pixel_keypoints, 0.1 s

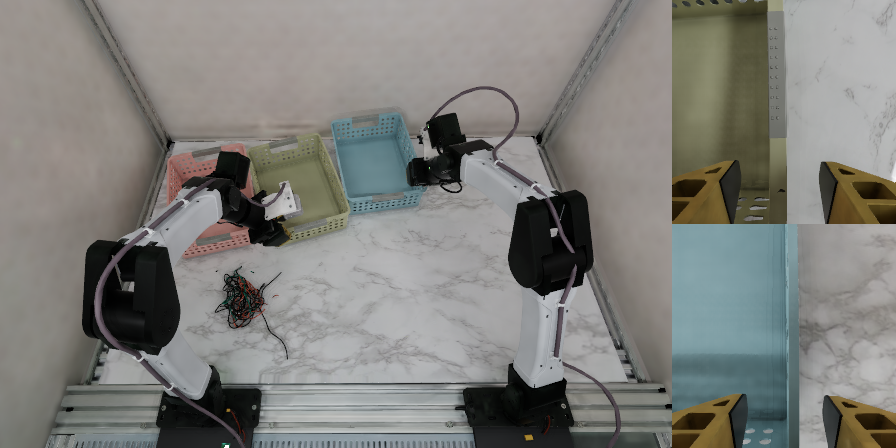R 221 -123 956, -11 2 99, 99 -10 11, 41. L -118 7 863, 55 25 80, 27 85 -46, 41. Camera 834, -2 -54 -84

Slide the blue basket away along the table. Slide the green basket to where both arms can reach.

R604418511575428510595425509 L413490519453525520448495516
